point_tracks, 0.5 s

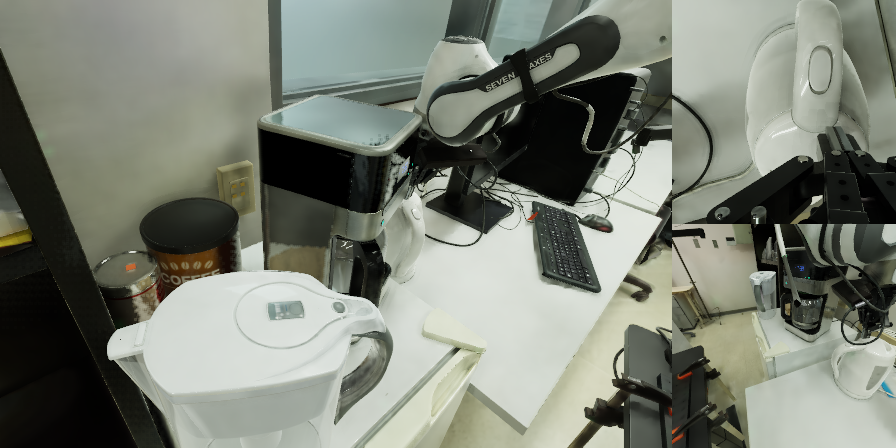R 167 -73 844, -14 72 68, -94 11 -32, 0. Camera 650, 7 -83 -55
0: (421.9, 149.6, 0.763)
1: (410.2, 193.0, 0.847)
2: (402.8, 193.7, 0.841)

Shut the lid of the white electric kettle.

0: (427.2, 158.5, 0.755)
1: (414.8, 201.0, 0.840)
2: (407.2, 201.8, 0.834)
